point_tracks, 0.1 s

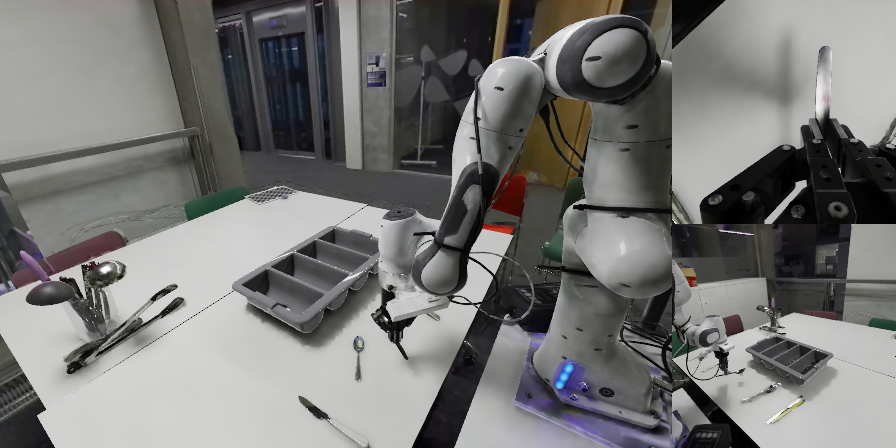R 152 287 830, 5 91 41, -95 17 -25, 11. Camera 689, -6 -91 -42
0: (396.7, 298.2, 0.781)
1: (400.9, 335.0, 0.834)
2: (390.1, 338.0, 0.826)

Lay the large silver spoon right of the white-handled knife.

0: (385.0, 307.1, 0.749)
1: (387.8, 344.5, 0.803)
2: (381.1, 347.7, 0.795)
